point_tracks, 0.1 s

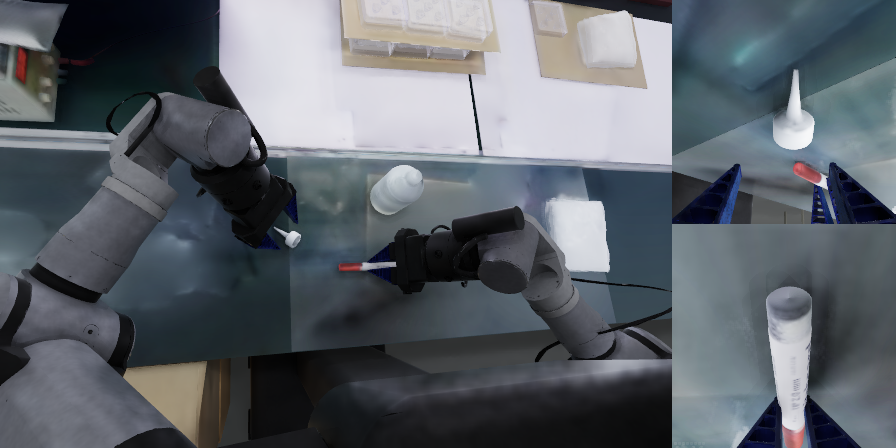R 77 89 722, -61 18 78, 4 98 -19, 16. L -96 17 646, 22 45 86, 52 -80 29, 58. Camera 705, 22 -20 -96
0: (417.5, 261.0, 0.629)
1: (371.9, 257.7, 0.726)
2: (372.9, 274.8, 0.719)
10: (258.0, 200.2, 0.542)
11: (296.3, 216.3, 0.657)
12: (273.0, 250.0, 0.634)

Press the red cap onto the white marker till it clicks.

0: (417.5, 260.9, 0.629)
1: (372.1, 261.4, 0.724)
2: (372.7, 270.9, 0.720)
10: (255.0, 196.5, 0.544)
11: (293.7, 214.4, 0.658)
12: (268.9, 247.3, 0.635)
